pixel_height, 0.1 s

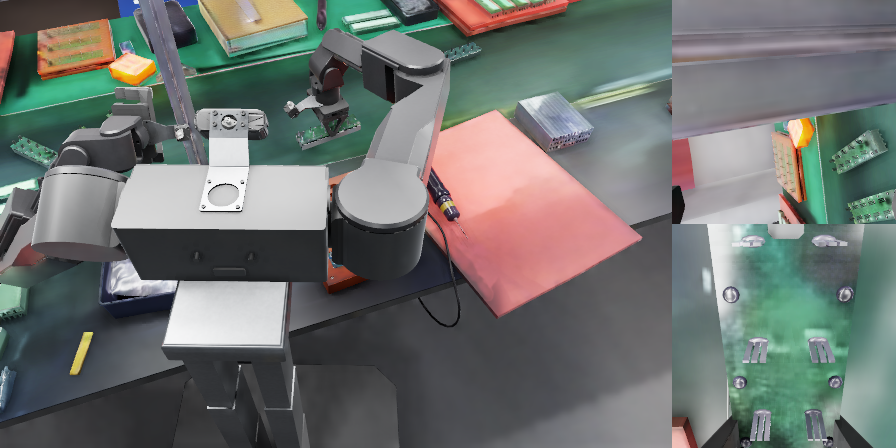R -23 848 980, 3 100 1, -43 1 90, 39. L -372 671 813, 4 35 93, 0 93 -35, 100. Camera 928, -1 78 62, 100 1 0

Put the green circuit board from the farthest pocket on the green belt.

R327124066500504503461 L151116257500500500499
